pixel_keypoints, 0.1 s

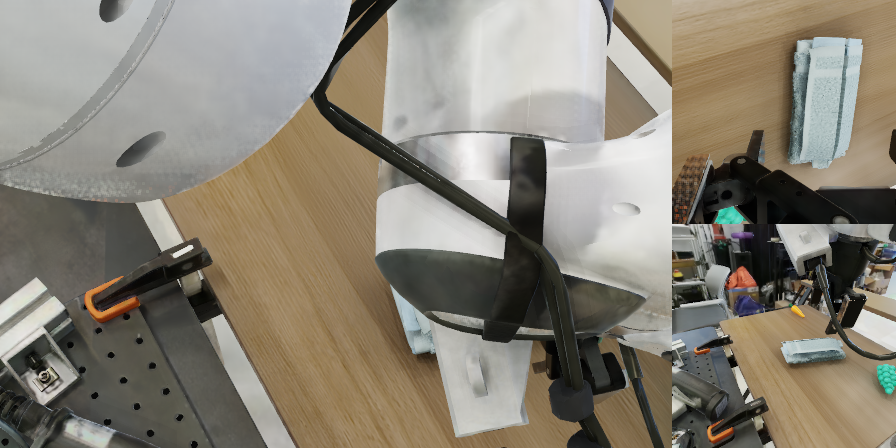R 132 51 723, -8 20 98, -22 -96 18, 90. Camera 811, 0 -51 -86

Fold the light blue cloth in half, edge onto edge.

R744570499710734498669492499
